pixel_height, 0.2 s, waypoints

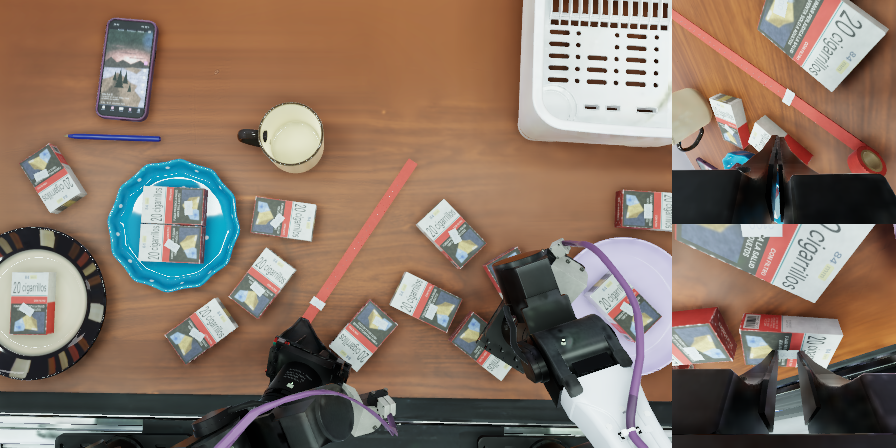R 205 802 -104, 3 100 4, 85 0 -53, 19. L -60 772 -86, 35 81 48, -18 56 -81, 0. Camera 844, -2 100 8, 100 2 0

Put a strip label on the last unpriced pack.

R489341040498500504488 L305332067496501501500
